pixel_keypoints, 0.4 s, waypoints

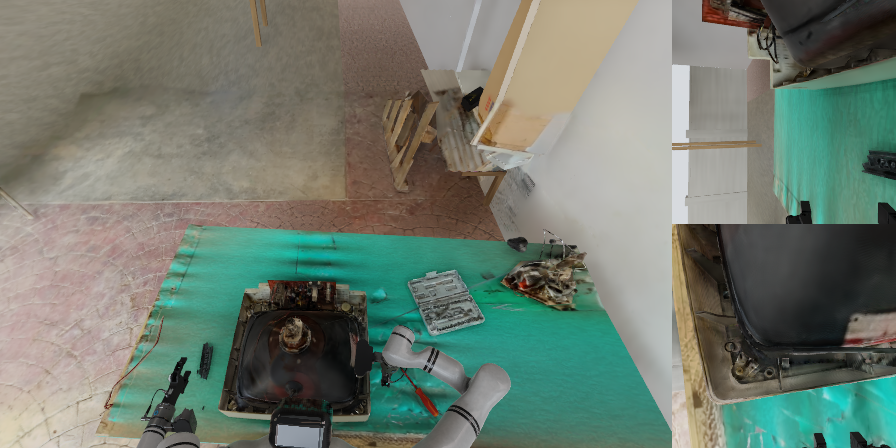R 156 492 1104, -1 61 79, 15 -78 60, 25. L -503 479 1134, 2 -50 87, -3 87 50, 61. Camera 1310, 2 -65 -76

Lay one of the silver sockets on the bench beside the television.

R536726487531747492532729487 L334766500352727502348700498
